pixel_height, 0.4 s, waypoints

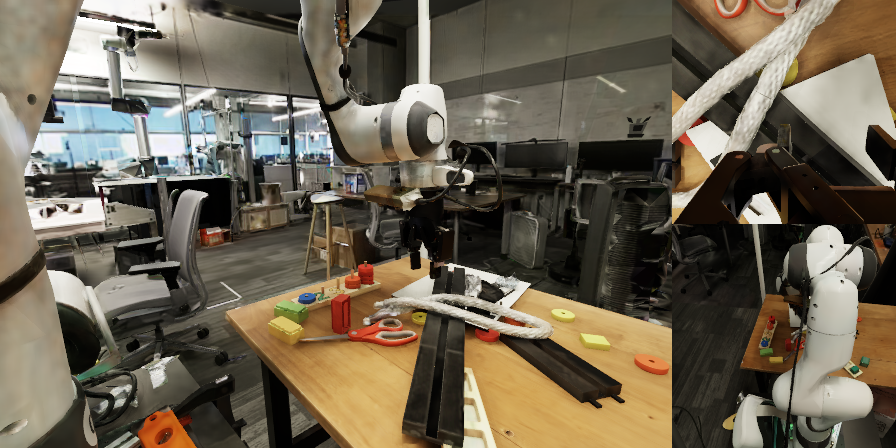R 172 234 633, 3 100 -2, -39 3 92, 55. Camera 319, -1 21 98, 100 3 0

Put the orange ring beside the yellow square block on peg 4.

R518282095502518503501
